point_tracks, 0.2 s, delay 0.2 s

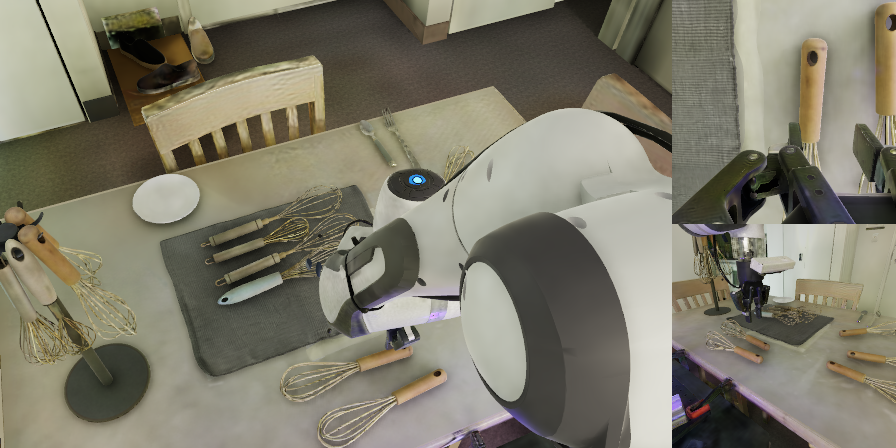R 81 174 955, -3 64 77, 37 72 -59, 41. Camera 958, 0 -63 -77
0: (394.7, 290.8, 0.863)
1: (378.7, 316.6, 0.973)
2: (394.4, 347.8, 0.937)

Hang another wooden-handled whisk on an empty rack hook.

0: (397.4, 291.3, 0.867)
1: (381.5, 317.1, 0.976)
2: (397.3, 348.2, 0.941)
